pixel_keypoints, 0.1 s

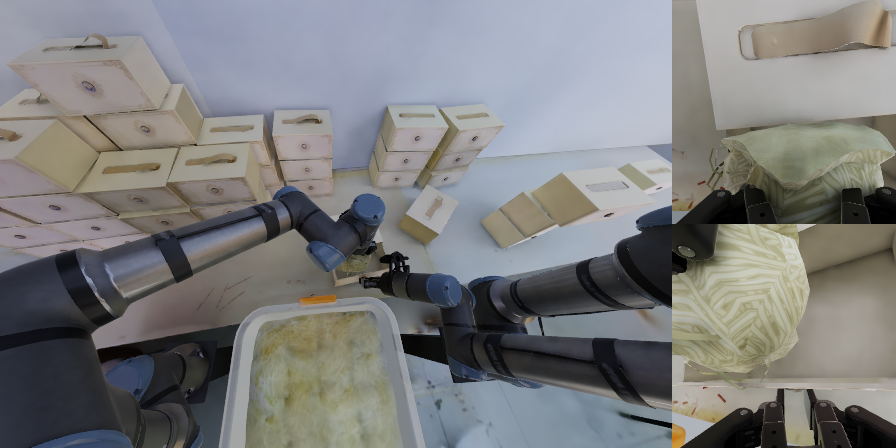R 106 214 710, -53 18 83, 85 8 53, 21. L 58 119 679, -4 49 87, 99 -11 11, 50. Camera 785, 4 -49 -87

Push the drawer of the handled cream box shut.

R552588500526585508530584492 L521534533520552525513554532
